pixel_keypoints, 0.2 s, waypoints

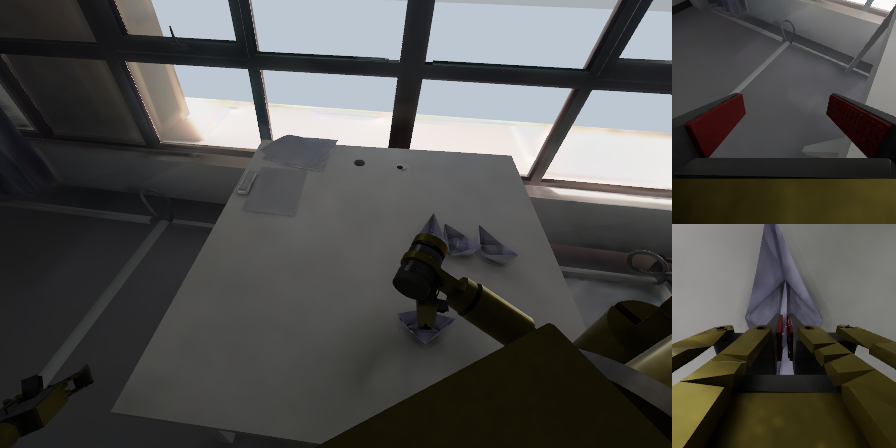R 231 262 846, 18 63 76, -11 78 -62, 4. L -626 355 739, -32 1 95, 91 -29 31, 83. Base. Head -24 46. Camera 845, 0 -70 -71

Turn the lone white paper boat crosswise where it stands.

R588620505587637513587662496 B500500500
